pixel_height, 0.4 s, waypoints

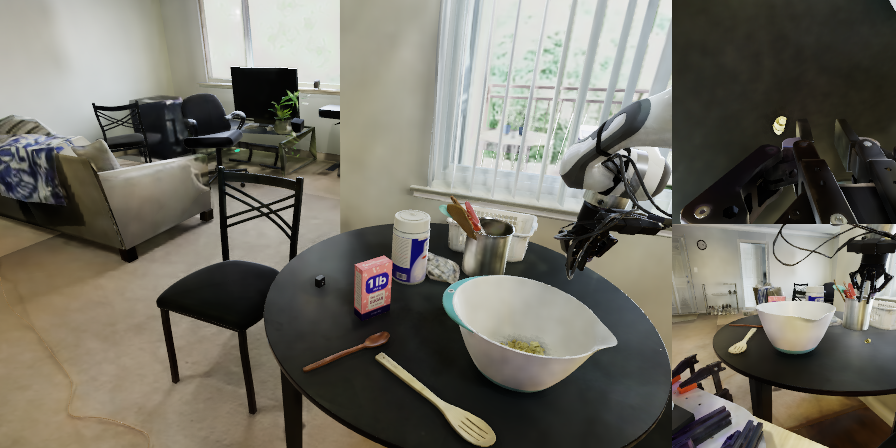R 587 515 882, -9 99 7, -100 -9 -1, 23. Camera 701, 0 42 91, 100 0 0

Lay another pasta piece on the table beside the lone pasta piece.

R545281190514439494501
